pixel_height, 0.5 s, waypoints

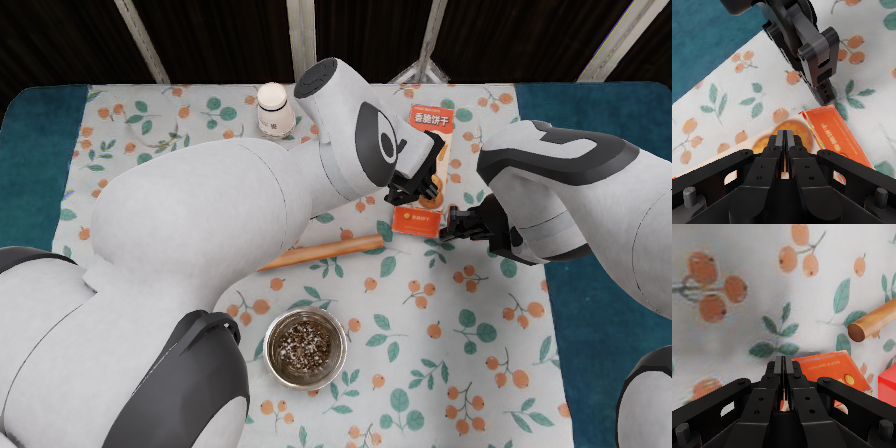R 208 808 291, -51 86 3, -86 -51 8, 1. L 167 766 357, 58 81 -10, -54 30 -79, 1. Camera 844, 1 93 36, 100 -1 0

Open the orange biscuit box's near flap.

R447228070501464501499 L426196048501500502499
